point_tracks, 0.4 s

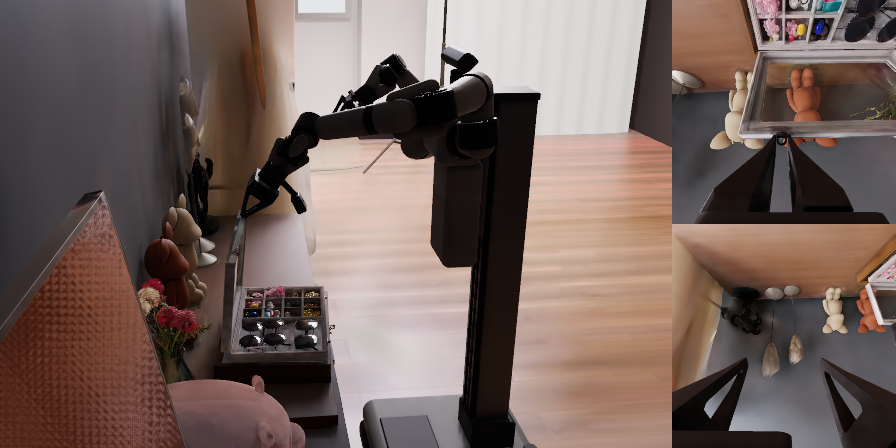R -2 -295 2088, -78 61 14, 8 32 -94, 89. L -209 -28 1694, -60 77 24, 4 32 -95, 14. Camera 838, 0 -94 -34
0: (368.2, 93.8, 2.071)
1: (333.7, 117.0, 2.140)
2: (336.6, 124.2, 2.037)
10: (275.5, 171.3, 1.665)
11: (245.0, 214.2, 1.678)
12: (246.2, 209.7, 1.710)

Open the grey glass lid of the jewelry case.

10: (270.6, 170.1, 1.667)
11: (242.2, 213.9, 1.684)
12: (243.3, 209.8, 1.712)
